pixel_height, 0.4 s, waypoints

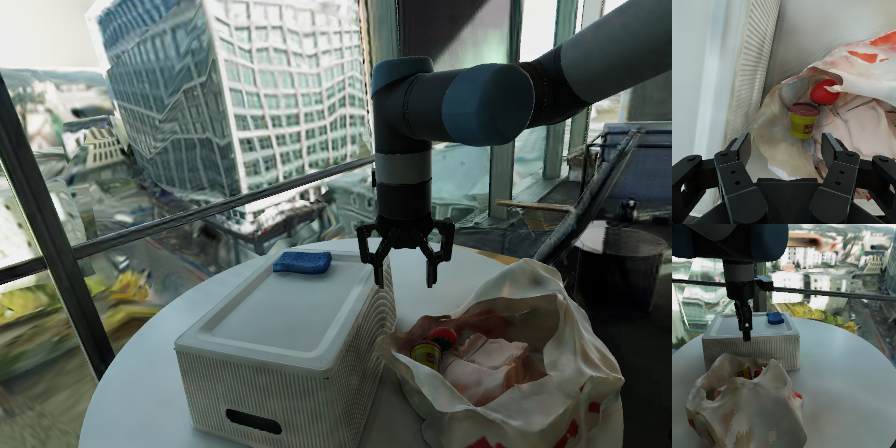R 75 275 480, -3 100 0, 99 3 -11, 63. Camera 491, -4 34 94, 99 11 0

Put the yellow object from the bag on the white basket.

R423322149500518496500
